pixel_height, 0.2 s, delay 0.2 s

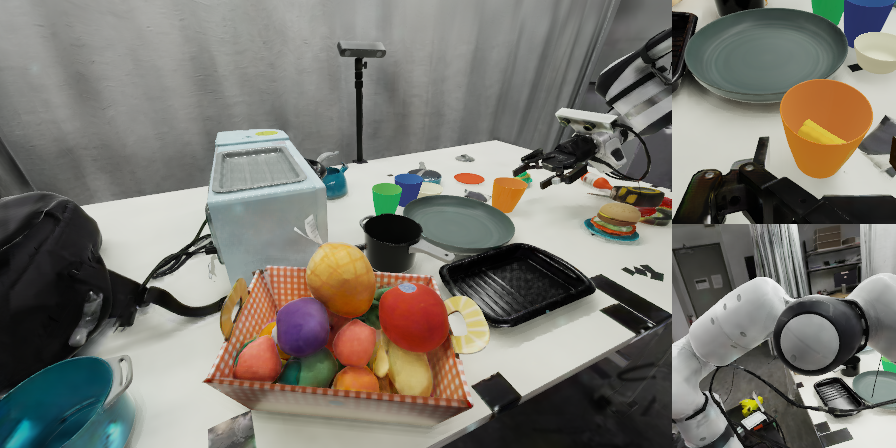R 497 295 679, -86 47 -19, -21 1 98, 87. Camera 378, -1 52 85, 100 3 0

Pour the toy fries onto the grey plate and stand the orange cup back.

R508193049502501497500
